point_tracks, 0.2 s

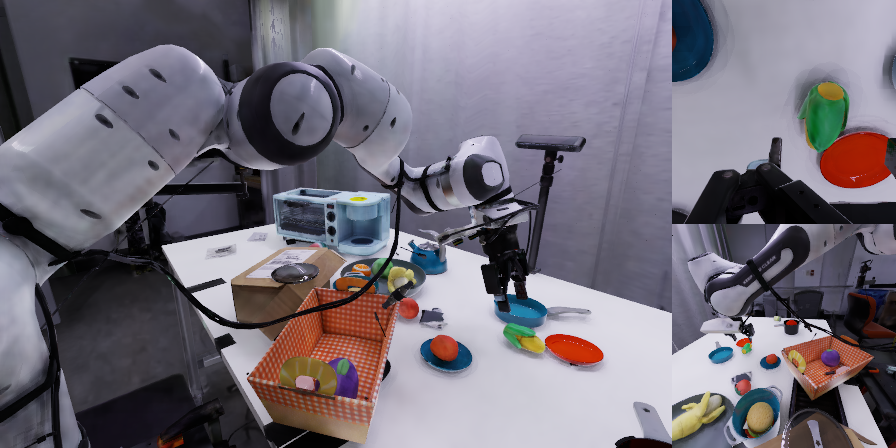R 368 165 682, 23 97 1, 77 -18 61, 76. Camera 446, -4 -96 -27
0: (501.0, 247.2, 0.681)
1: (503.3, 311.8, 0.653)
2: (523.8, 296.4, 0.711)

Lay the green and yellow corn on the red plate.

0: (500.4, 249.1, 0.688)
1: (504.5, 313.2, 0.658)
2: (524.6, 297.5, 0.716)
